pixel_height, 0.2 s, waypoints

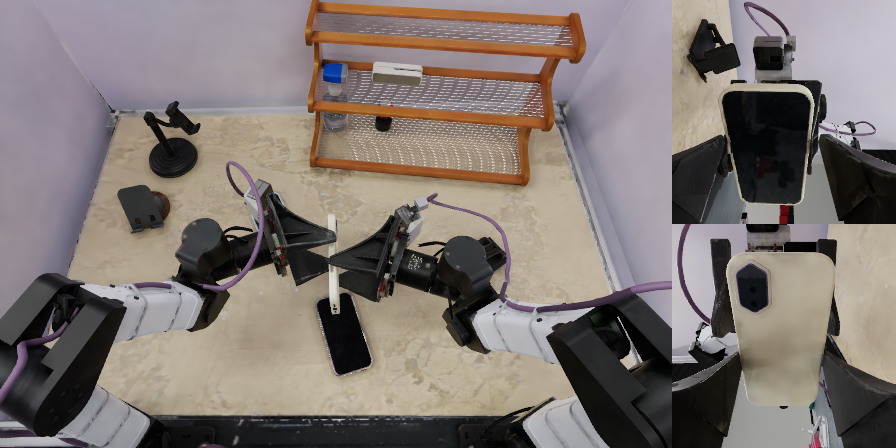R -8 618 255, -94 4 35, 3 100 -2, 76. L -27 613 289, 94 2 34, 1 -100 3, 92. Camera 802, -2 88 48, 100 2 0

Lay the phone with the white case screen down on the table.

R340267190501500502474 L328247189
